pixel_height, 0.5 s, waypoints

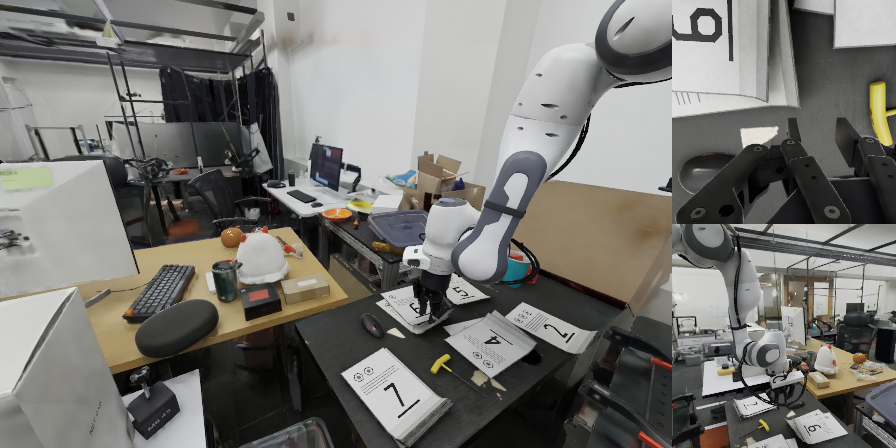R 258 518 621, -1 100 8, 42 7 -91, 35. Camera 615, 0 36 93, 100 0 0

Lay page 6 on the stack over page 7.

R436300093501504502501
